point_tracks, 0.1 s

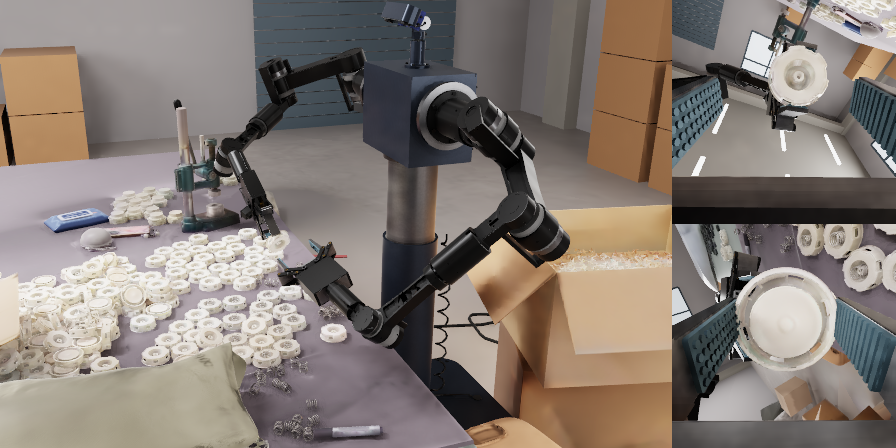R -153 41 1843, 40 74 -54, -3 60 80, 60. L -100 70 1785, -46 -37 80, -83 50 -24, 82. Camera 873, 0 -94 -34
0: (259.0, 205.8, 1.907)
1: (274.8, 230.9, 1.811)
2: (275.9, 249.2, 1.874)
10: (316.9, 273.3, 1.688)
11: (277.5, 263.2, 1.772)
12: (312.7, 241.7, 1.797)

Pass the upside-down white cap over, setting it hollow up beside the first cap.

0: (262.2, 204.7, 1.904)
1: (276.4, 229.9, 1.808)
2: (279.2, 246.2, 1.862)
10: (315.2, 273.6, 1.695)
11: (275.5, 259.9, 1.776)
12: (311.8, 238.3, 1.798)
